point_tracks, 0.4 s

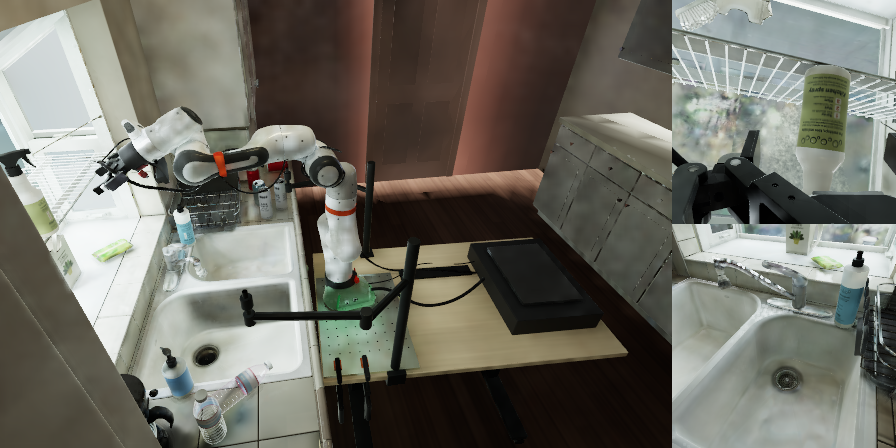R -685 -118 1102, -84 53 8, 35 64 -68, 88. Camera 1090, 0 -81 -59
0: (129.9, 159.9, 1.093)
1: (97.7, 172.5, 1.138)
2: (94.8, 194.0, 1.065)

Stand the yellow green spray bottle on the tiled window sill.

0: (113.0, 167.2, 1.071)
1: (78.7, 178.8, 1.111)
2: (71.8, 198.8, 1.031)
